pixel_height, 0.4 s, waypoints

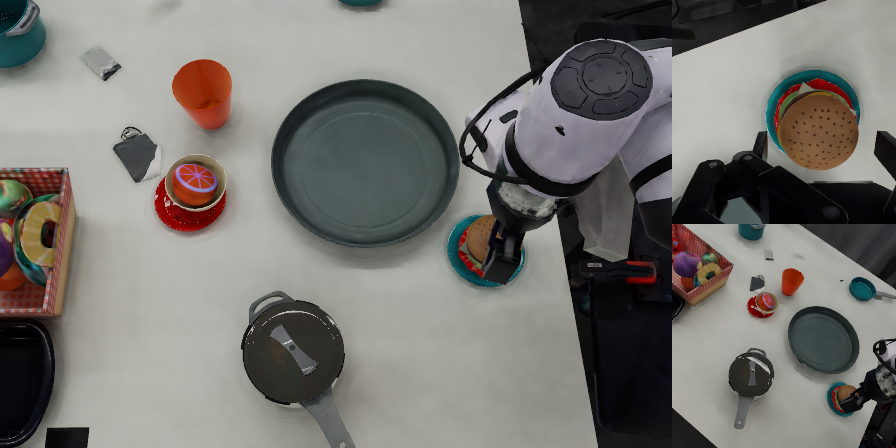R 196 769 282, -1 100 0, -26 0 -96, 88. Camera 831, 0 93 36, 100 0 0

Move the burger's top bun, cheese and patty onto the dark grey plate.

R493242040500500500500
